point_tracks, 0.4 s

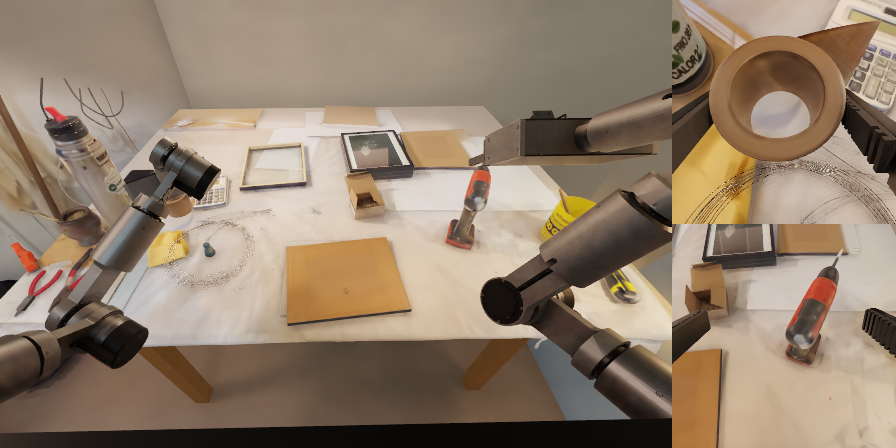R 289 -109 506, -1 -5 100, 100 -2 1, 92. L -415 -63 753, -43 18 89, 76 -45 46, 63. Base. Head 0 45. Camera 573, -1 -72 -69
0: (554.7, 146.5, 0.386)
1: (470.2, 161.6, 0.505)
2: (534.3, 160.7, 0.506)
10: (172.3, 186.0, 0.647)
11: (191.6, 193.3, 0.772)
12: (159.1, 206.6, 0.734)
base: (0.000, 0.000, 0.000)
head: (0.000, 0.786)

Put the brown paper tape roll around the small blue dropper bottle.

0: (554.6, 146.6, 0.386)
1: (470.1, 161.6, 0.505)
2: (534.2, 160.7, 0.506)
10: (176.3, 201.7, 0.612)
11: (202.6, 207.0, 0.737)
12: (172.8, 215.1, 0.715)
head: (0.000, 0.784)
